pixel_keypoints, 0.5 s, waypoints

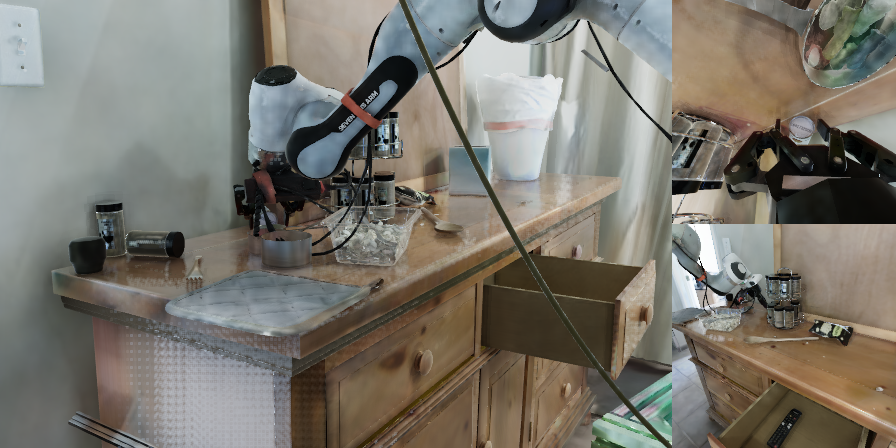R -136 -2 1305, -11 72 68, -97 7 -23, 66. Camera 547, 0 -98 -19

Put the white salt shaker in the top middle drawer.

R435430504441496500419499506
